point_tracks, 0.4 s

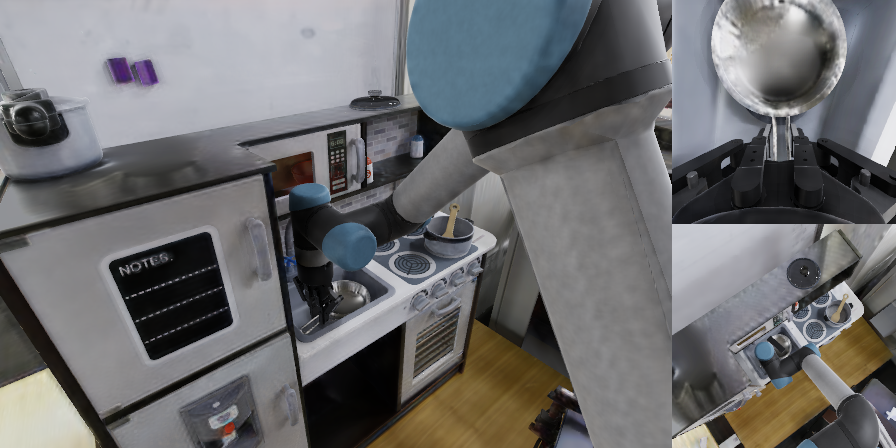R -37 201 760, 4 88 48, 74 29 -60, 18. Camera 514, -5 -88 -48
0: (315.6, 270.6, 0.703)
1: (313.4, 310.2, 0.772)
2: (325.5, 317.9, 0.749)

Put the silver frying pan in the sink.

0: (314.6, 274.8, 0.706)
1: (310.9, 312.8, 0.779)
2: (327.5, 323.1, 0.748)
